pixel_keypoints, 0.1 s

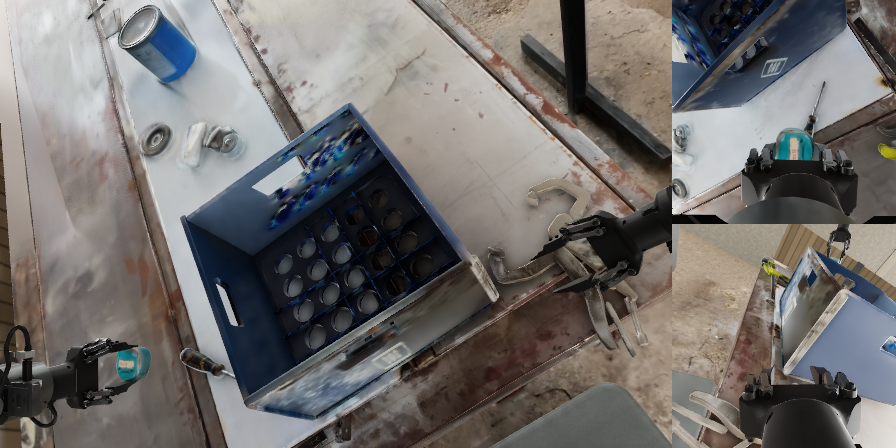R 311 72 721, -58 46 67, -55 -83 10, 56. L -349 240 844, 41 6 91, 7 99 -9, 56. Camera 863, -44 -40 -81

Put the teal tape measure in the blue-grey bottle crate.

R786498493734588505698538499 L244712444313694453311661444
